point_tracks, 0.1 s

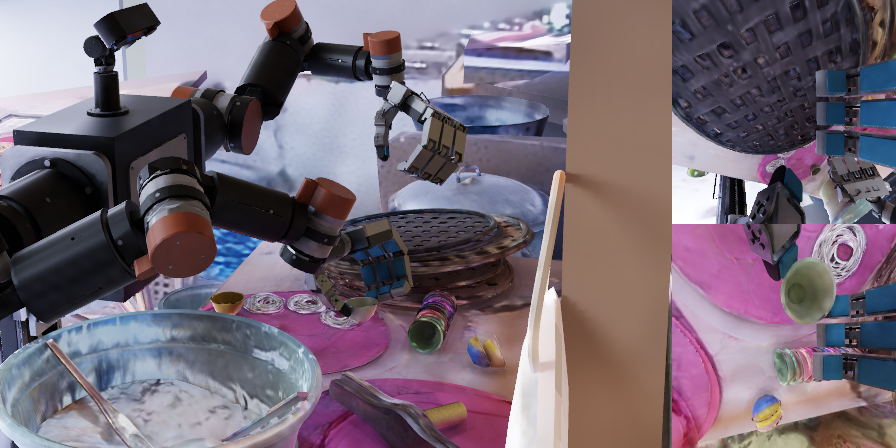R 41 141 1939, 26 96 11, -79 28 -55, 33, tips -99 -60 139, -104 -118 139, -71 -124 130, -41 -132 121. L 117 -120 2204, -47 88 7, 74 43 -52, 30, tips -101 66 135, -94 107 131, -69 124 130, -40 134 122. Camera 825, 0 -95 -32
0: (341.9, 239.0, 1.926)
1: (371.5, 300.3, 1.954)
2: (347.7, 310.0, 1.925)
3: (-0.099, -0.060, 0.139)
4: (-0.104, -0.118, 0.139)
5: (-0.071, -0.124, 0.130)
6: (-0.041, -0.132, 0.121)
10: (424.0, 109.6, 2.195)
11: (404.9, 168.7, 2.191)
12: (385.7, 158.4, 2.217)
13: (-0.101, 0.066, 0.135)
14: (-0.094, 0.107, 0.131)
15: (-0.069, 0.124, 0.130)
16: (-0.040, 0.134, 0.122)

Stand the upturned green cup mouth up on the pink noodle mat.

0: (342.2, 239.9, 1.926)
1: (371.2, 301.3, 1.955)
2: (348.1, 310.7, 1.927)
3: (-0.098, -0.060, 0.139)
4: (-0.104, -0.119, 0.139)
5: (-0.071, -0.123, 0.130)
10: (409.6, 107.3, 2.222)
11: (401.4, 168.2, 2.221)
12: (381.9, 161.3, 2.252)
